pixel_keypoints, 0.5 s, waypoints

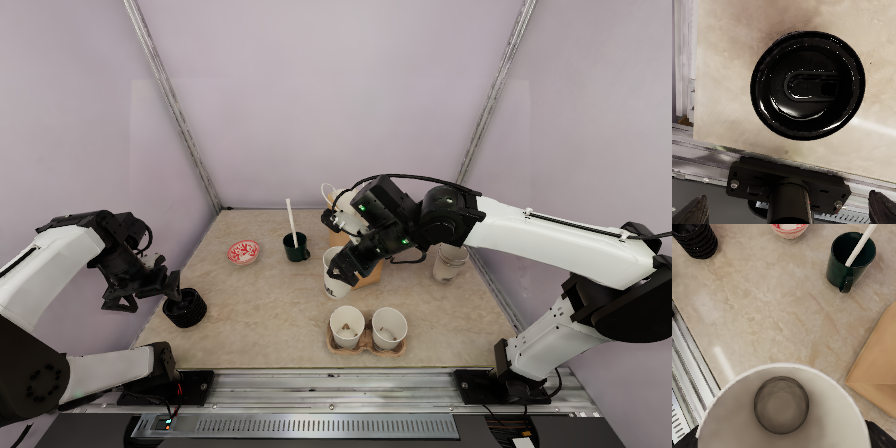R 16 82 496, -57 39 72, 54 -48 69, 87. L -450 195 552, 0 77 64, 95 -19 24, 94. Camera 663, 0 -77 -64

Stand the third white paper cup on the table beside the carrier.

R498596582461651551476595545 L294570500349605501294626498
